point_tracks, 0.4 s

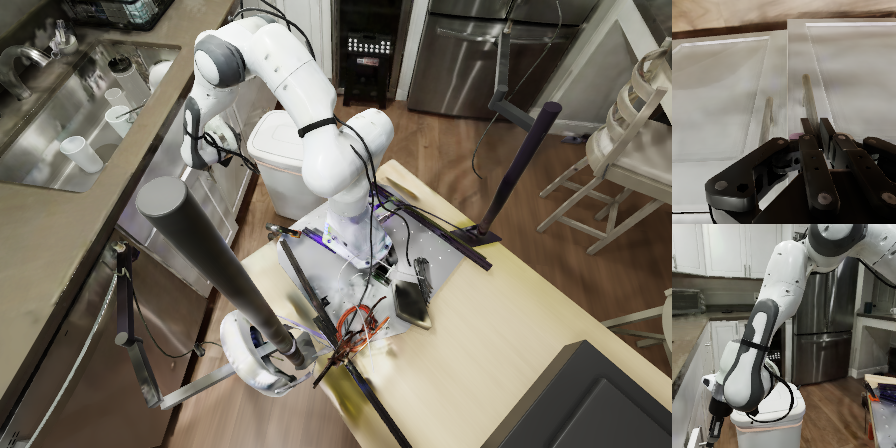R -515 -228 1293, -32 38 86, -24 85 -47, 12. Camera 765, 0 -49 -87
0: (207.1, 149.7, 1.189)
1: (209.5, 164.1, 1.300)
2: (206.1, 170.3, 1.285)

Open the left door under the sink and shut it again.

0: (198.2, 146.7, 1.199)
1: (199.0, 163.4, 1.304)
2: (197.4, 167.3, 1.294)
